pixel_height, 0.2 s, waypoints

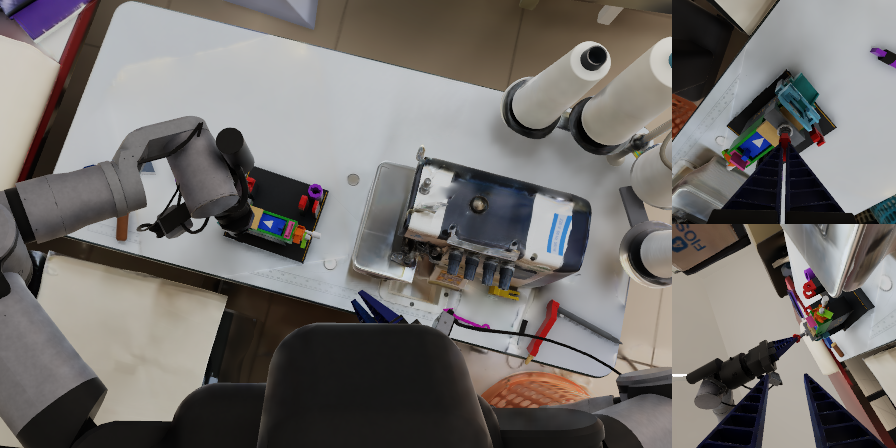R 41 974 51, -58 12 80, -28 90 -34, 37. L -175 1000 213, -3 100 -1, -48 -1 88, 5. Camera 1159, 0 98 18, 100 0 0

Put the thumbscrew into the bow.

R361300185500500500501 L237207159500509500495
